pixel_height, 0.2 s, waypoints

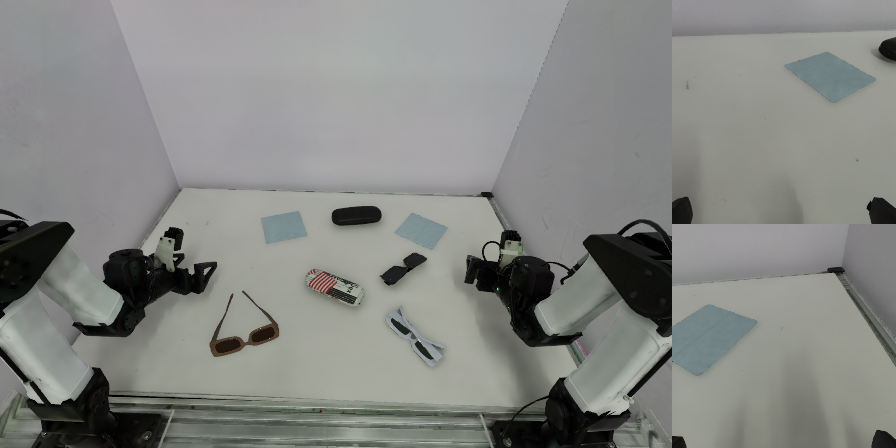R 390 594 545, 6 31 95, 99 7 -9, 95. L -343 603 545, 34 34 88, 94 -6 -34, 95. Camera 679, 1 66 76, 100 -1 0

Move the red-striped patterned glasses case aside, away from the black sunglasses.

L200259077498504504500
